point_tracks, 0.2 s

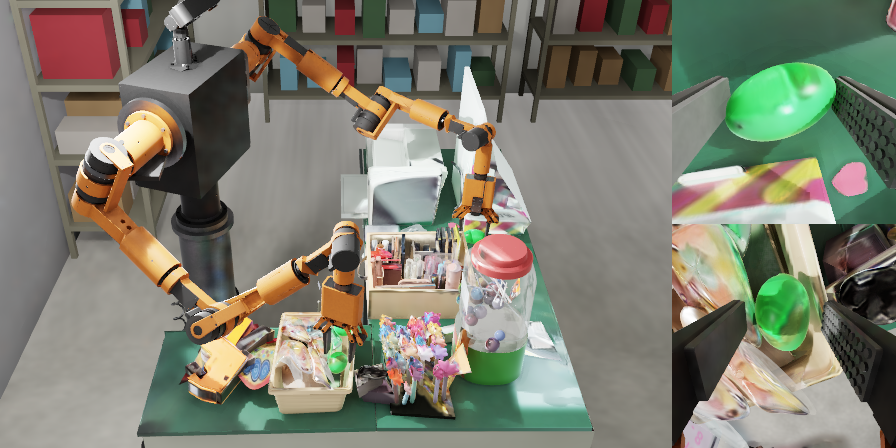R 7 283 1702, -4 81 58, 91 27 -31, 49. L 394 39 2218, -2 88 48, -97 -14 21, 63. Camera 1317, 0 -83 -56
0: (341.6, 311.5, 1.633)
1: (324.8, 347.2, 1.713)
2: (353.5, 357.4, 1.691)
10: (477.7, 200.4, 2.160)
11: (458.6, 235.7, 2.227)
12: (487.8, 239.7, 2.209)

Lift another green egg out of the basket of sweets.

0: (340.9, 317.4, 1.642)
1: (324.1, 352.5, 1.723)
2: (352.4, 362.8, 1.701)
10: (477.3, 204.2, 2.167)
11: (459.0, 239.4, 2.233)
12: (486.6, 243.2, 2.217)
